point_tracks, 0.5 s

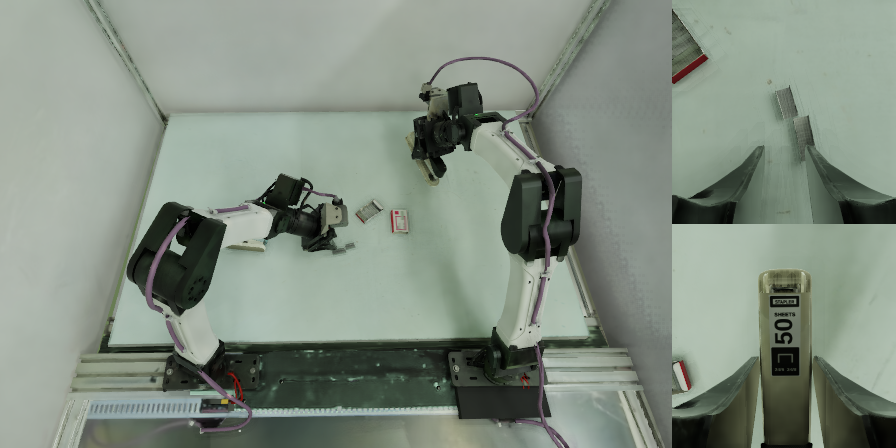R 224 -189 967, -37 -12 92, 90 -30 32, 38. L -6 40 922, 82 24 52, 3 89 -46, 28. Camera 867, -1 -48 -88
0: (451.3, 148.7, 0.857)
1: (412.0, 154.4, 0.958)
2: (430.3, 149.3, 0.977)
10: (291.2, 228.8, 0.860)
11: (333.8, 249.1, 0.911)
12: (333.3, 231.5, 0.933)

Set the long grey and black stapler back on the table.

0: (457.5, 154.0, 0.895)
1: (429.5, 166.4, 1.008)
2: (435.3, 163.4, 1.014)
10: (291.8, 230.9, 0.861)
11: (334.1, 252.4, 0.910)
12: (334.0, 234.8, 0.933)
